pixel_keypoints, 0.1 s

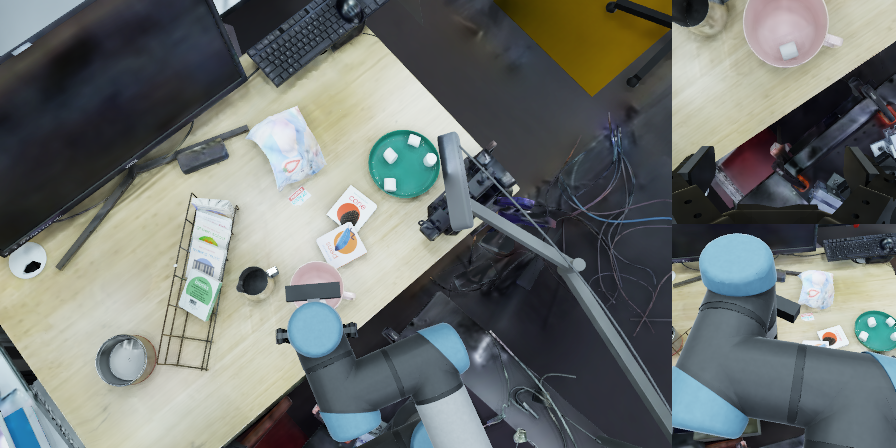R -36 209 1043, -2 23 97, 100 -8 4, 85. Camera 1372, 1 -22 -98

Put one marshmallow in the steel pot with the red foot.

R481654500466659502500655499
